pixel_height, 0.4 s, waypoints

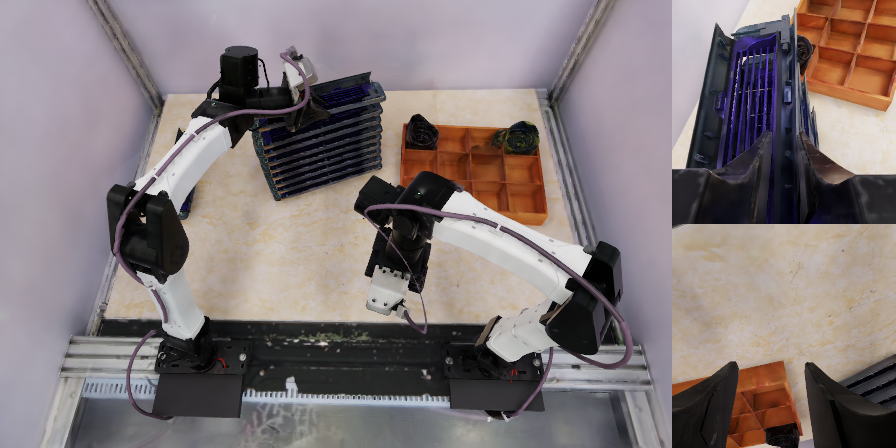R 75 772 337, -13 99 -9, -95 -10 31, 50. L -63 678 643, 91 28 32, 28 17 -94, 18. Camera 956, -5 88 48, 100 6 0

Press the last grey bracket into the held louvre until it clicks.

R397260185499499500501 L324114261500496499482
